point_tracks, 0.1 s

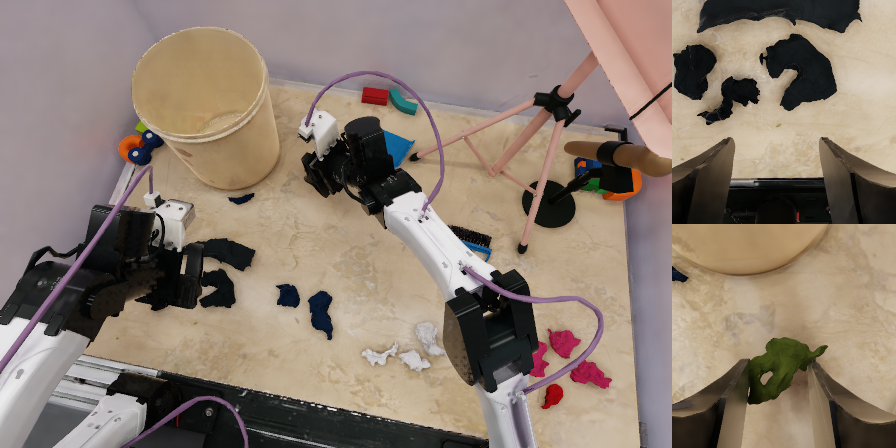R -44 -114 760, -71 -31 64, 60 -75 30, 41. L -271 103 628, 7 -2 100, 98 18 -7, 61. Camera 755, 0 -33 -94
0: (357.7, 183.3, 0.684)
1: (305.9, 180.0, 0.751)
2: (323.8, 159.5, 0.769)
10: (135.6, 299.9, 0.509)
11: (201.3, 288.4, 0.625)
12: (156.8, 279.3, 0.631)

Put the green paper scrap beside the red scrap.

0: (376.1, 181.1, 0.645)
1: (321.0, 172.5, 0.712)
2: (339.5, 152.2, 0.726)
10: (135.7, 299.8, 0.509)
11: (201.6, 288.4, 0.625)
12: (156.6, 279.2, 0.631)
